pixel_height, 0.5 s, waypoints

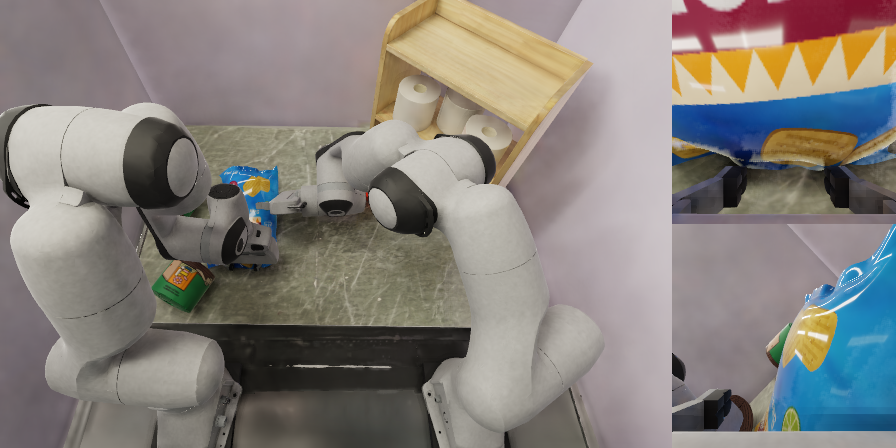R -182 867 582, -100 8 -1, 5 73 69, 77. L -231 936 414, 0 98 -21, 100 0 -2, 59. Camera 952, 2 86 51, 100 -3 0

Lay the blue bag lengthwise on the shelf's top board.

R262211092490482505501 L243267016501500500502
